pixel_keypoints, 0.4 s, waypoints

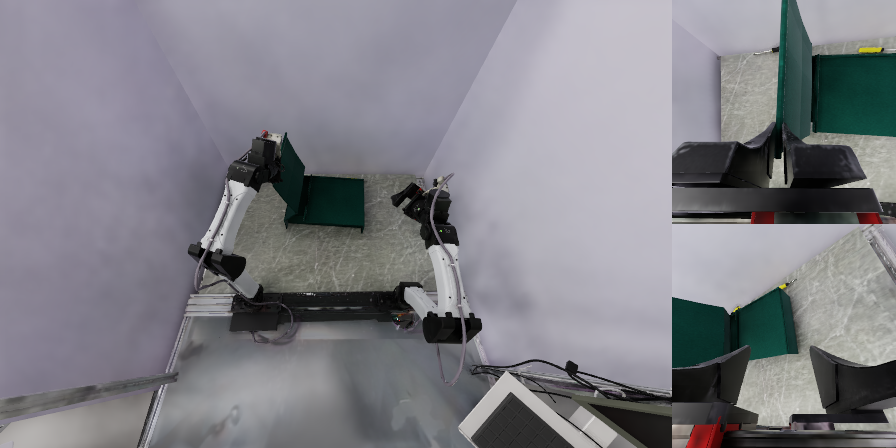R 255 -84 816, -10 -57 82, 81 43 40, 87. L -234 -187 806, -7 -38 92, 99 9 11, 9. Camera 965, 3 -51 -86

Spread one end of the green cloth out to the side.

R579493500 L412436491425423487420423488
